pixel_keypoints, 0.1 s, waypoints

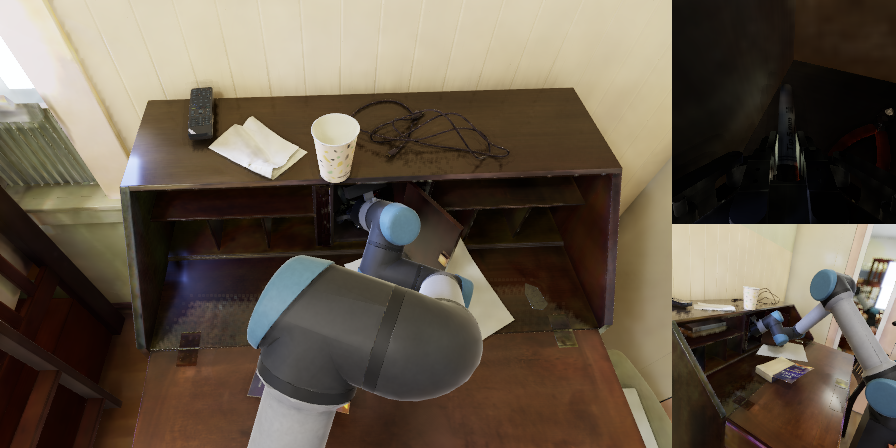R 36 -44 1088, -31 -16 94, 91 -33 25, 16. Camera 877, 0 -59 -80

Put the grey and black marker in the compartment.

R532485501506480500523471502
